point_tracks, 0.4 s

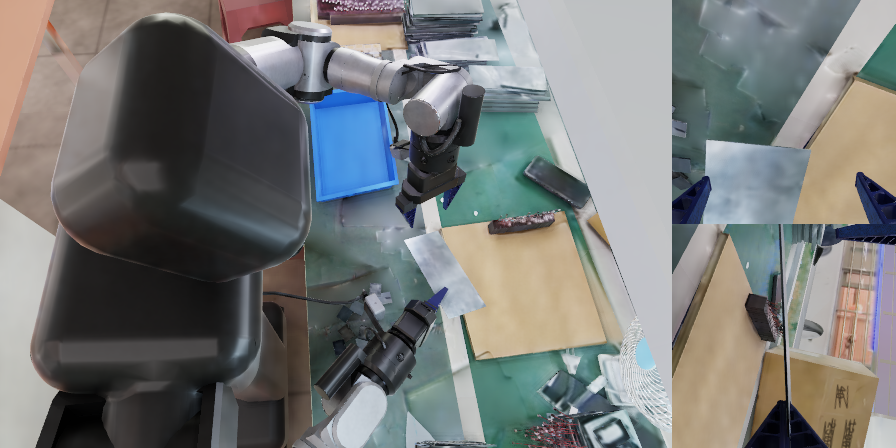R 213 133 852, 59 -59 54, 4 -65 -76, 2. L 194 -21 904, 7 62 78, 86 -44 27, 88. Camera 948, 0 -43 -90
0: (413.4, 335.5, 0.787)
1: (442.1, 294.0, 0.860)
2: (444.6, 288.1, 0.844)
10: (434.1, 173.8, 0.810)
11: (448.1, 203.3, 0.918)
12: (407.1, 225.2, 0.890)

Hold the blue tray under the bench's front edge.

0: (410.1, 337.2, 0.759)
1: (437.0, 297.6, 0.842)
2: (441.0, 292.2, 0.827)
10: (422.3, 149.3, 0.840)
11: (431.6, 179.2, 0.952)
12: (400.8, 201.6, 0.918)
